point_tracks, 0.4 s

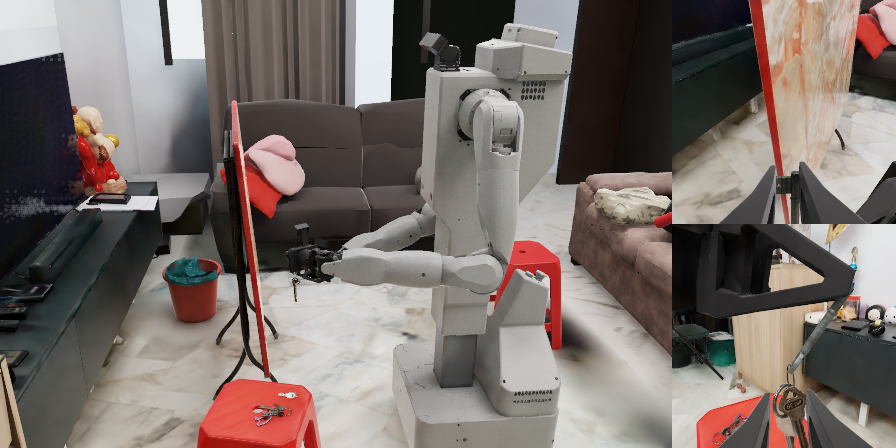R -108 159 1879, -58 12 -80, -81 -21 55, 22. L -145 95 1847, -57 -10 81, 81 -19 55, 14. Base. Camera 1092, 0 -94 -34
0: (324.7, 267.3, 1.975)
1: (307.3, 275.8, 1.867)
2: (297.0, 272.4, 1.891)
10: (310.1, 260.2, 1.749)
11: (294.1, 253.3, 1.856)
12: (284.7, 255.7, 1.837)
base: (0.000, 0.000, 0.000)

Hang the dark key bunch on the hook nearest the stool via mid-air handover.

0: (323.8, 268.9, 1.966)
1: (306.6, 277.1, 1.857)
2: (296.2, 273.7, 1.880)
10: (310.2, 260.2, 1.749)
11: (293.4, 253.5, 1.855)
12: (285.6, 255.5, 1.839)
